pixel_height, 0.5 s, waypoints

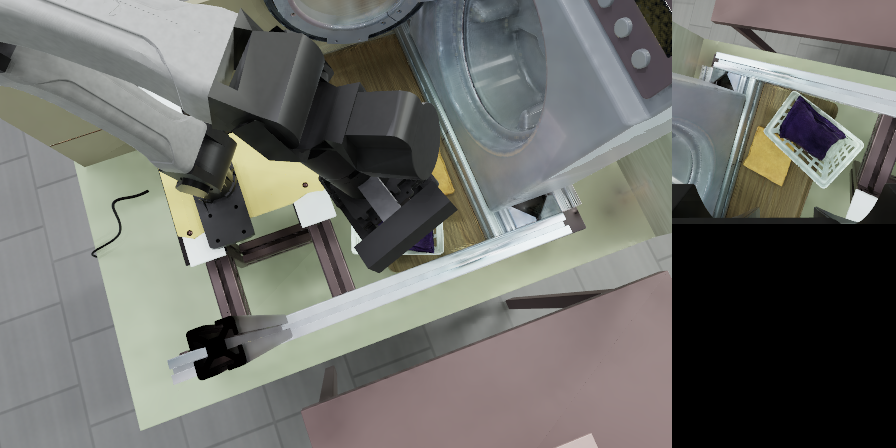R 52 505 168, 49 87 -8, -73 36 -58, 46. Camera 718, 0 98 20, 100 0 0

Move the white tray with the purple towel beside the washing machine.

R342224117535565527501
